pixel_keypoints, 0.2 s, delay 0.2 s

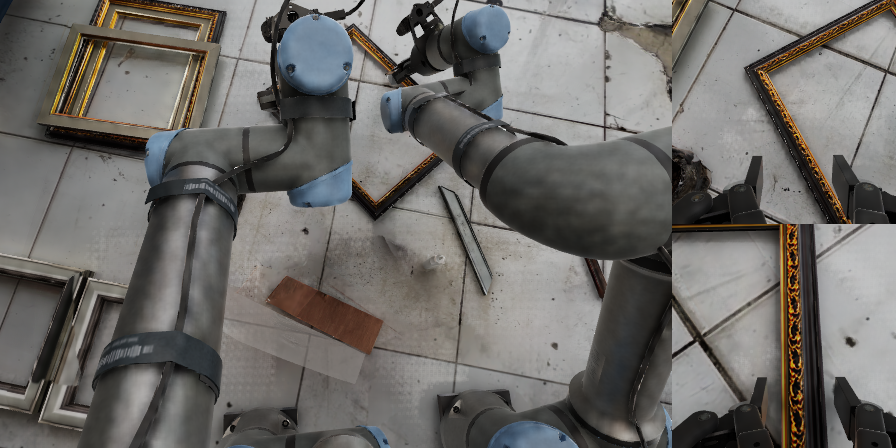R 148 -368 945, -36 -14 92, 75 -64 19, 48. L -63 -217 695, -14 -16 98, 97 -23 11, 49. Camera 830, 4 -26 -97

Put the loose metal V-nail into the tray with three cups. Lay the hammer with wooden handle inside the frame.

R602228427558265435582237437 L469299500476313498452321502
